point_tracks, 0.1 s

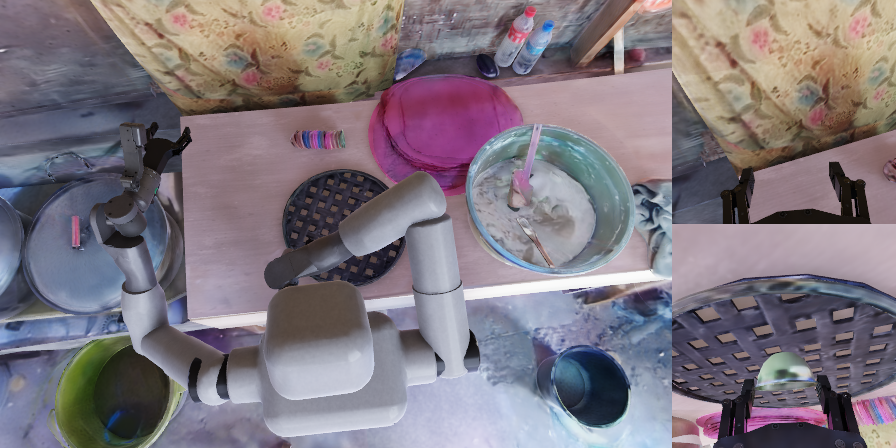R -32 71 1092, 26 -12 96, -84 -52 16, 59. L -398 -228 949, 14 -84 52, 99 15 -3, 72. Camera 1135, -1 -29 -96
0: (310.5, 258.3, 0.977)
1: (336.3, 257.3, 1.085)
2: (312.6, 242.1, 1.098)
10: (151.4, 167.6, 0.887)
11: (189.5, 132.1, 0.947)
12: (152.1, 126.7, 0.951)

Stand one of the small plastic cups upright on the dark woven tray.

0: (307.3, 265.6, 0.987)
1: (334.0, 262.1, 1.094)
2: (311.6, 248.2, 1.107)
